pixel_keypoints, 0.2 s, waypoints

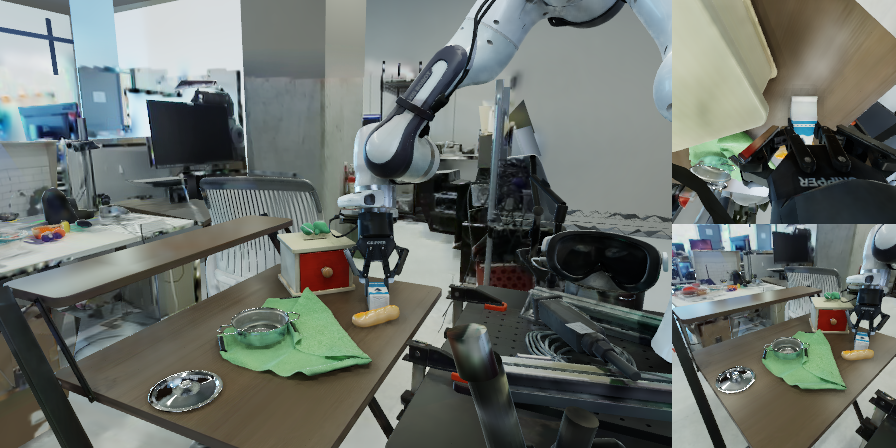R 85 140 916, 1 100 -4, 100 -1 2, 37. Camera 356, 0 -98 -21

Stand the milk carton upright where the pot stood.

R539491490537577491546577490
